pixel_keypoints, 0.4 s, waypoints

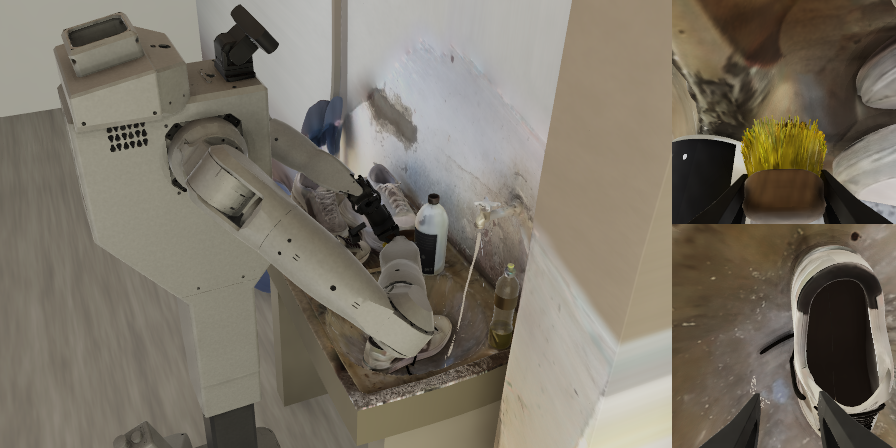R 169 258 1922, 4 87 48, -42 -42 80, 36. L 170 43 2218, 50 64 59, -23 -56 80, 44. Base. Head 0 52. Camera 1352, 0 -83 -56

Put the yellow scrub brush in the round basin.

R567582486573650485560631488 L529482492548518484550525500 B500500501
